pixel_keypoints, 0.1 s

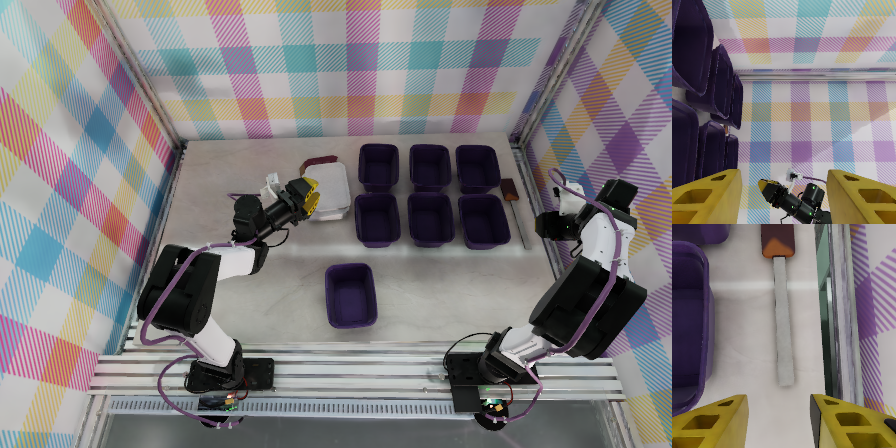R 527 1 922, 3 -4 100, 100 -2 -3, 32. L -52 -82 912, 77 -56 31, -4 -52 -85, 41. Camera 947, -4 -52 -85

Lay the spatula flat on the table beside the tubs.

R741511494697507495721506496 L439490500478437496480462503
